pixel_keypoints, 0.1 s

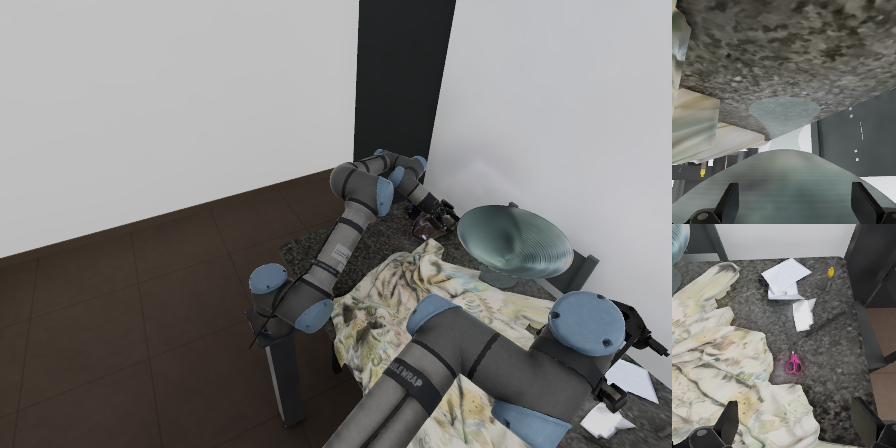R 433 272 667, 44 51 74, 46 58 -67, 88. L 466 12 1439, 75 66 -6, 53 -54 65, 87. Camera 1075, 0 -77 -64

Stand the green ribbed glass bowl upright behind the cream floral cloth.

done
